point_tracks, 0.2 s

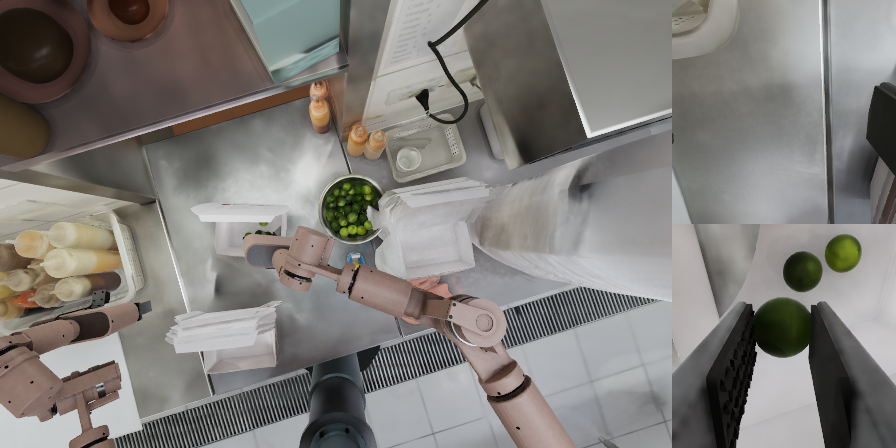R -178 34 911, -33 -20 92, -93 -9 -35, 21. L -488 203 808, -2 5 100, 98 -19 3, 82. Camera 997, 0 -4 -100
0: (276.4, 249.1, 0.800)
1: (276.3, 237.4, 0.918)
2: (260.9, 236.1, 0.903)
10: (93.0, 322.2, 0.688)
11: (149.8, 306.3, 0.809)
12: (106.7, 314.6, 0.807)

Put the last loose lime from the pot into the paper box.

0: (274.0, 254.2, 0.842)
1: (271.6, 243.7, 0.958)
2: (261.1, 242.2, 0.947)
